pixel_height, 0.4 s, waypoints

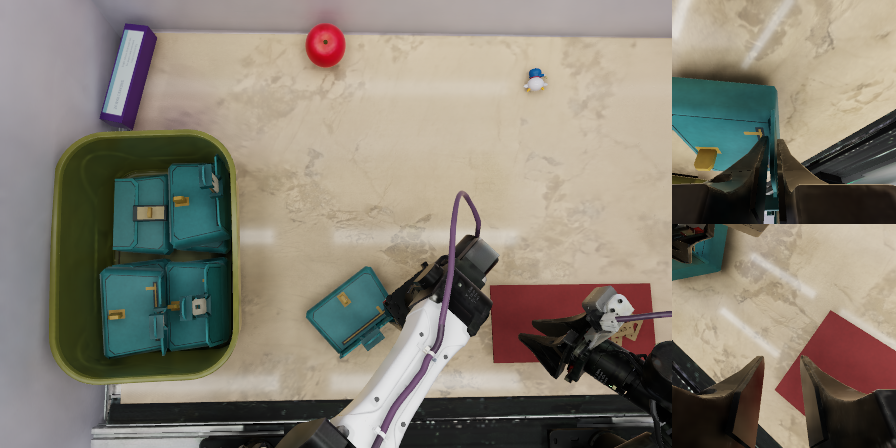R 342 736 -82, -63 58 52, 76 31 57, 32. L 131 796 -60, -1 100 -7, 61 -5 -79, 3. Camera 870, 4 99 12, 100 -4 0

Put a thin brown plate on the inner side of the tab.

R569334108466536484499 L399328068501548505497
